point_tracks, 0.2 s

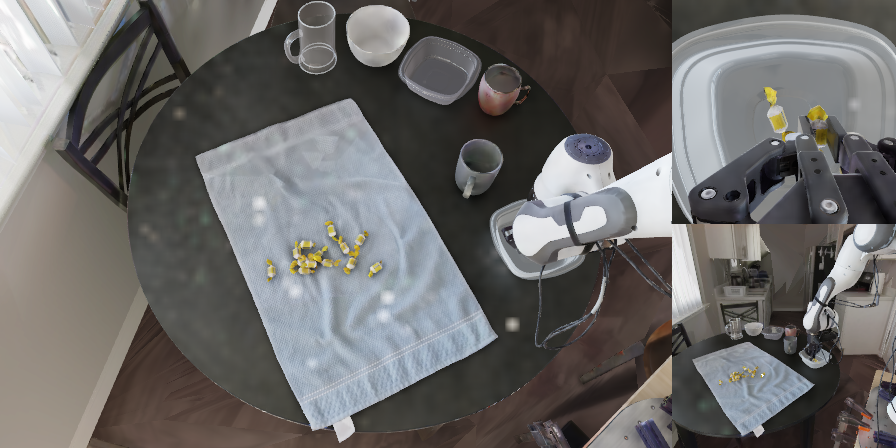R 388 46 1190, 1 48 88, -97 21 -10, 15. Camera 1116, 0 -46 -89
0: (542.6, 217.7, 1.085)
1: (532.9, 244.4, 1.192)
2: (517.0, 248.0, 1.188)

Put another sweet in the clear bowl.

0: (542.5, 217.0, 1.091)
1: (538.1, 241.4, 1.200)
2: (509.7, 247.2, 1.194)
